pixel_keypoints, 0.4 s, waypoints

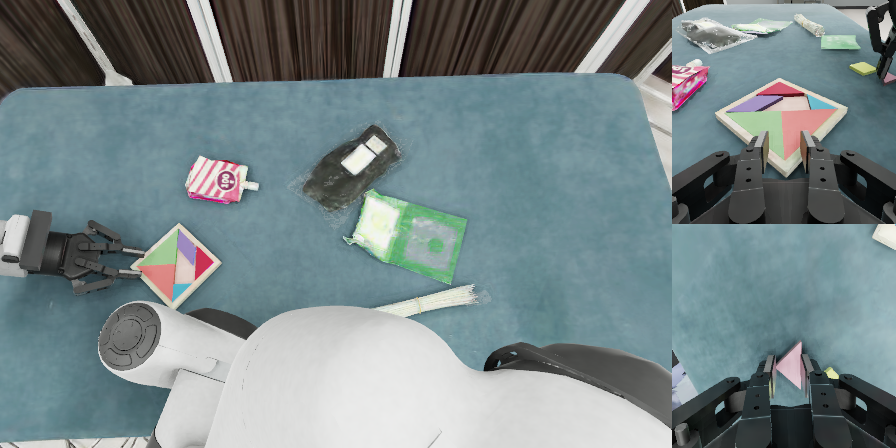R -206 236 779, 1 38 93, 27 -89 36, 22. L -367 71 842, 90 16 41, 0 93 -37, 29. Camera 833, 0 -37 -93

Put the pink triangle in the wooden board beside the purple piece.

R349685469369709478373691468 L223549508296582509301543509
